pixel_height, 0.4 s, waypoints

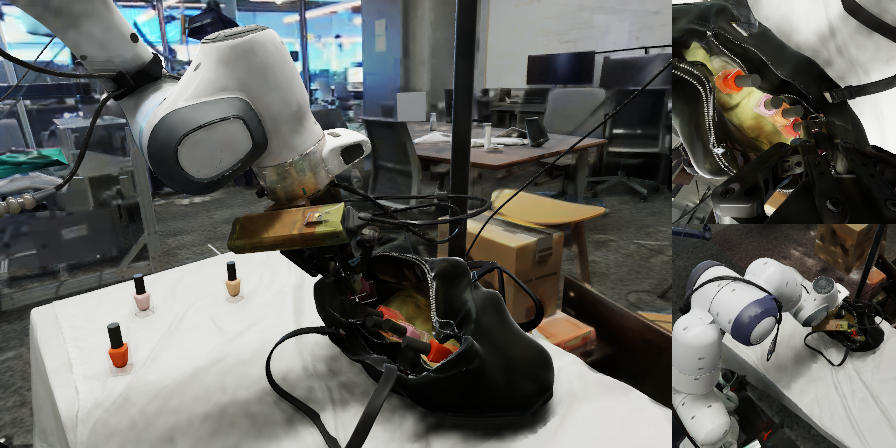R 6 275 577, 30 92 26, -91 20 36, 17. Camera 421, -1 31 95, 100 4 0

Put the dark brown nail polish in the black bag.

R359292124500502502483
